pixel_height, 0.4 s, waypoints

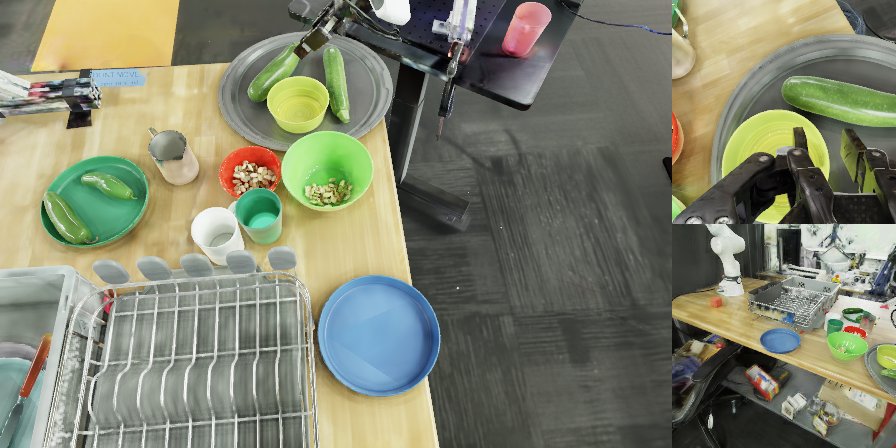R -60 578 654, -66 75 -1, 25 23 94, 30. Camera 706, 0 89 45, 100 0 0

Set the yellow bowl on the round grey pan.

done
